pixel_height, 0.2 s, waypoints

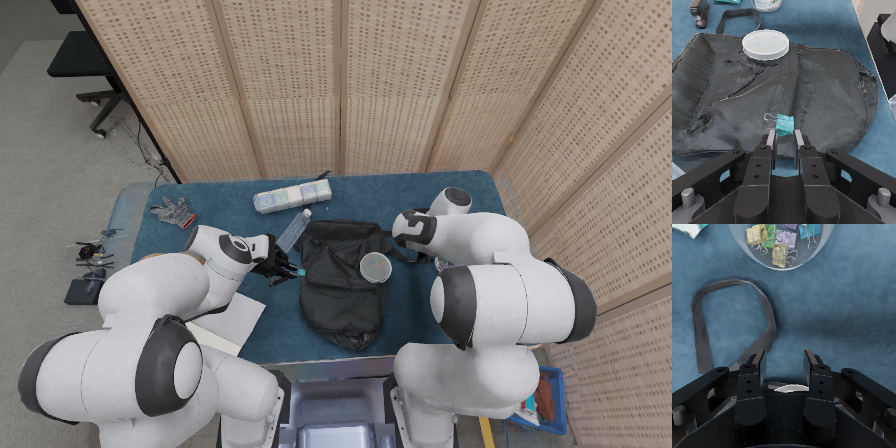R 267 1046 505, -11 99 -1, 5 0 -100, 37. L -136 997 422, 66 75 5, 6 1 -100, 16. Camera 1160, 0 86 51, 100 0 0

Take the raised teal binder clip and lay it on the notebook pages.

R423254104500500491501 L283274158499501506485
